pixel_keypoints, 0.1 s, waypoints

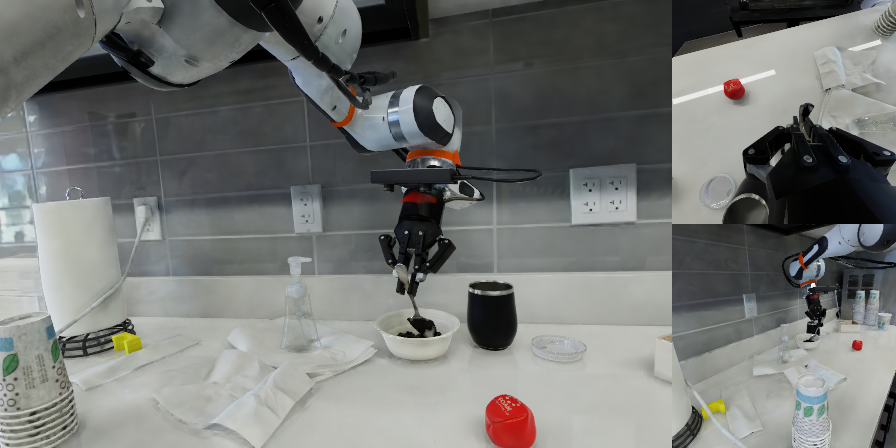R 116 103 659, -24 93 -29, -83 -4 56, 13. Camera 328, -7 -99 -11

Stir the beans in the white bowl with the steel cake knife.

R583491497576593497564591487
